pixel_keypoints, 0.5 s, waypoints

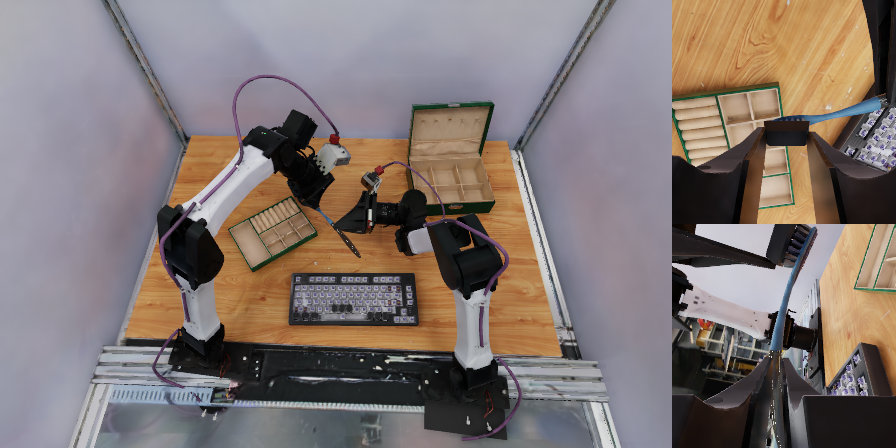R 6 0 925, -100 -7 -2, -3 25 97, 9. L -56 -63 931, 48 31 82, 44 72 -53, 30. Camera 954, -3 -51 -86

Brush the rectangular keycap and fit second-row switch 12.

R550505500503499504502501495 L448429506476462518474453498
